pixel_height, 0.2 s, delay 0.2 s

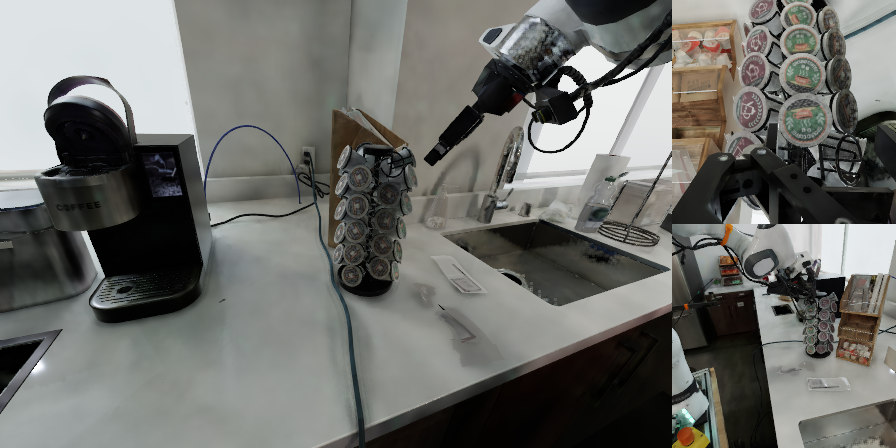R 188 79 490, -47 84 27, -50 0 -86, 72. Camera 412, 2 41 91, 100 -4 0

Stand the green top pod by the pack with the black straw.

R426167314500500500501
